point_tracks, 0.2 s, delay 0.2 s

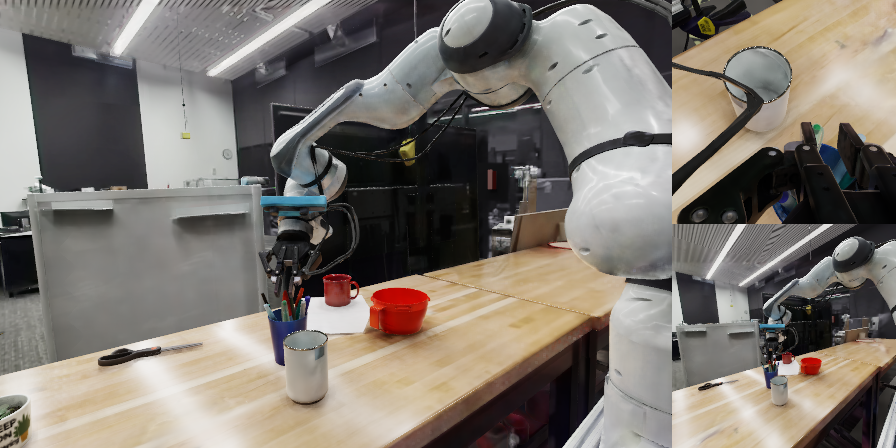R -101 129 636, -5 76 -65, -100 0 8, 24. Camera 337, -3 -100 -9
0: (293.0, 241.3, 0.714)
1: (295.7, 290.1, 0.635)
2: (273.6, 289.7, 0.638)

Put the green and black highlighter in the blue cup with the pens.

0: (295.4, 215.7, 0.738)
1: (298.1, 259.1, 0.657)
2: (276.9, 259.2, 0.661)
